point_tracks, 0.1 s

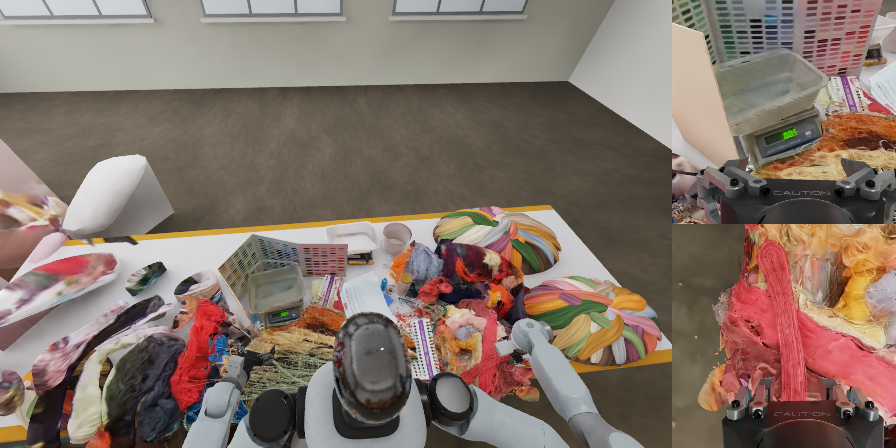R 667 519 1124, 20 56 80, -24 -77 60, 48. L -287 464 1117, 17 -19 97, 97 18 -14, 101. Camera 1340, 0 -67 -74
0: (513.3, 348.2, 1.028)
1: (509.3, 363.8, 1.103)
2: (499.1, 345.9, 1.144)
10: (248.9, 361.8, 1.001)
11: (277.7, 345.2, 1.108)
12: (248.9, 338.0, 1.125)

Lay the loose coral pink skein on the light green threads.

0: (512.1, 349.6, 1.039)
1: (507.8, 364.1, 1.117)
2: (498.6, 347.6, 1.155)
